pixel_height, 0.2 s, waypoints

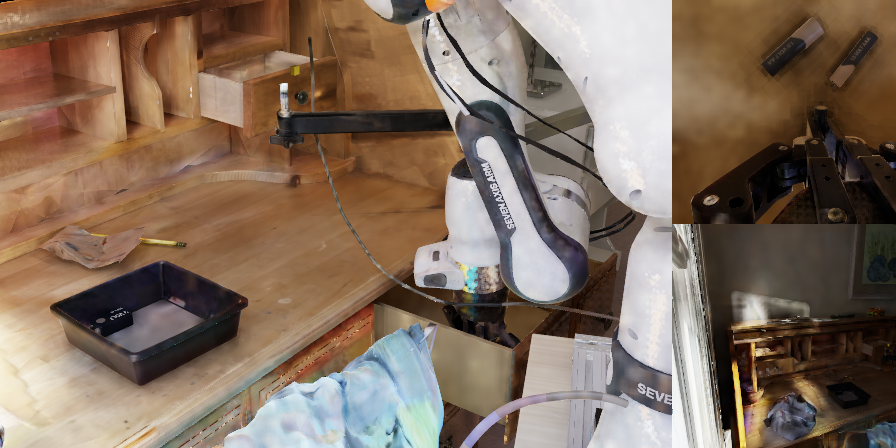R 211 682 1036, 10 97 21, 62 11 -78, 10. Camera 715, 0 40 91, 100 0 0

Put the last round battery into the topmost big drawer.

R481364034500500499491
